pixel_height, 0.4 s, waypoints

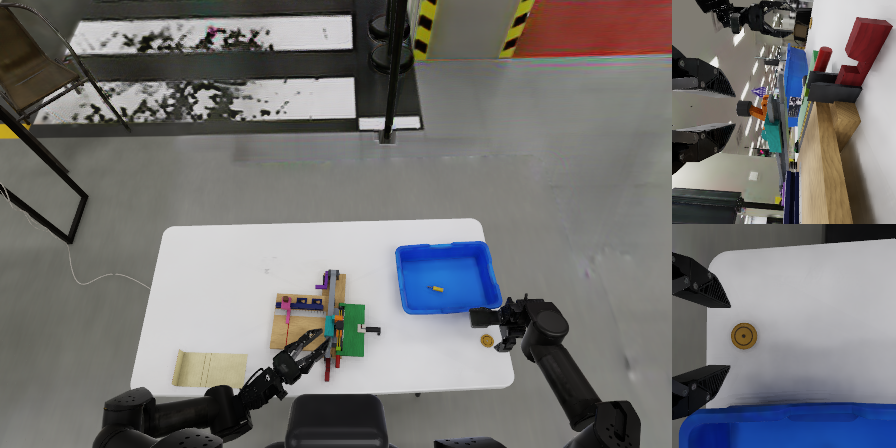R 462 1270 317, 0 100 0, -1 0 100, 67. L -64 1197 296, 74 11 66, -67 10 73, 31. Camera 1339, -2 87 49, 100 2 0

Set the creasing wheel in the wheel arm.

R490341009500500500501 L324337142500500500501
